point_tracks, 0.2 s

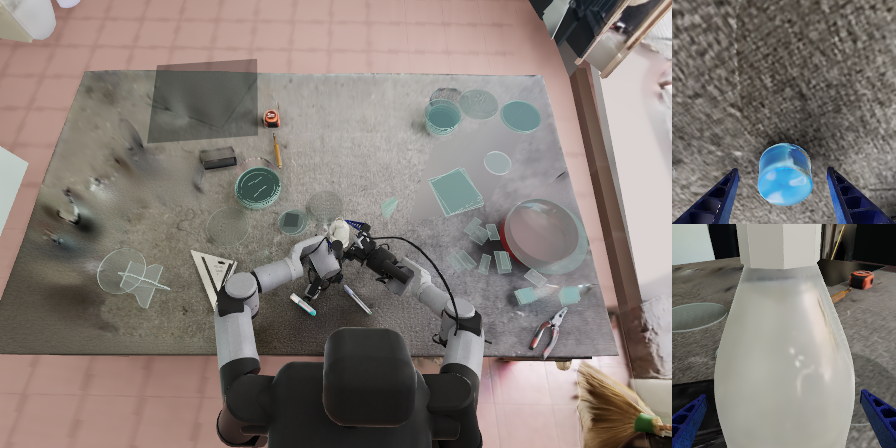R 8 28 1312, -78 -53 33, 62 -73 29, 102. L -34 192 1335, 0 38 93, -86 -47 19, 61. Camera 1325, 0 -38 -93
0: (364.4, 249.9, 1.273)
1: (327.5, 243.9, 1.295)
2: (348.3, 219.5, 1.330)
10: (325.9, 266.9, 1.224)
11: (317.5, 270.1, 1.343)
12: (336.1, 280.9, 1.327)

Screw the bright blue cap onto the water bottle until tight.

0: (364.4, 249.6, 1.273)
1: (331.0, 239.6, 1.301)
2: (345.0, 223.1, 1.325)
10: (326.1, 266.9, 1.224)
11: (322.0, 272.7, 1.339)
12: (331.6, 278.3, 1.331)
